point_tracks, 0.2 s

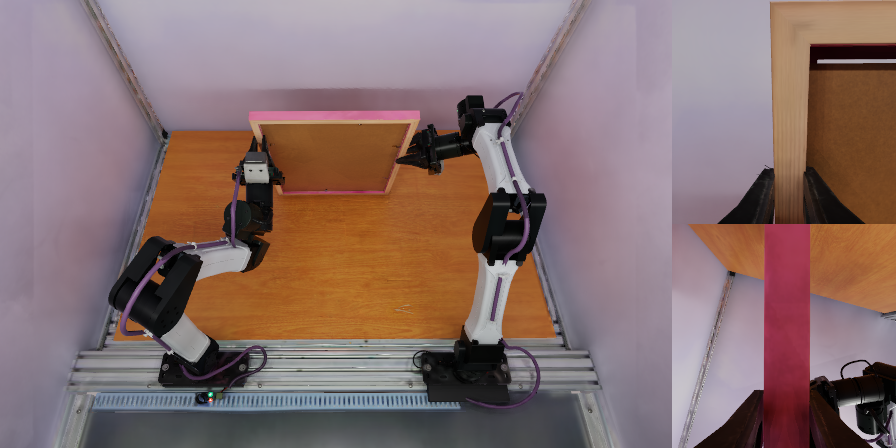R 158 -166 935, -91 13 41, 1 96 -27, 20. L -164 -176 826, -1 -100 9, 100 -1 1, 15. Camera 967, 1 -51 -86
0: (451.5, 145.7, 0.886)
1: (400.4, 148.5, 0.940)
2: (401.4, 163.6, 0.929)
10: (259.5, 197.4, 0.815)
11: (268.1, 142.2, 0.826)
12: (251.8, 142.3, 0.825)

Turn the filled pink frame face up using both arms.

0: (451.4, 145.6, 0.886)
1: (400.6, 152.2, 0.937)
2: (401.1, 159.7, 0.932)
10: (259.6, 200.2, 0.815)
11: (278.0, 145.5, 0.830)
12: (243.2, 145.6, 0.829)
